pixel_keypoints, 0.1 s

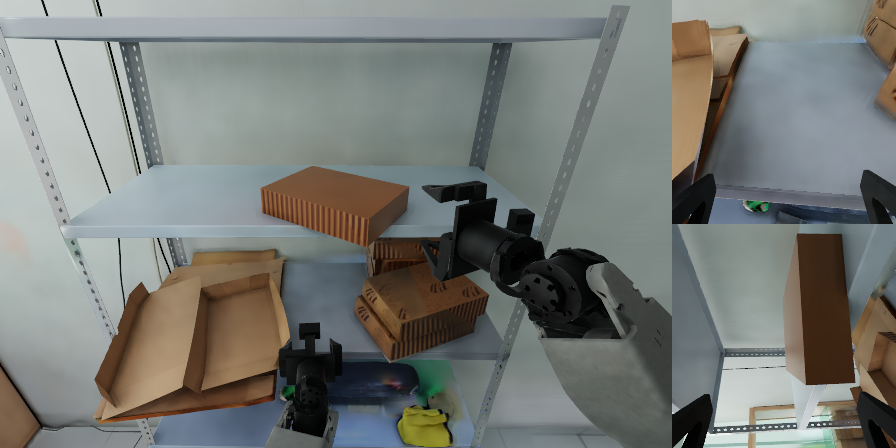R 143 -10 510, -42 -35 84, 3 92 40, 89. L -59 284 777, -7 -23 97, 100 -3 7, 89. Base. Head 0 28. Camera 664, 0 -88 -47

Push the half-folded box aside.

R657537500596441502590535499 L468733500492679500446683501 E500499
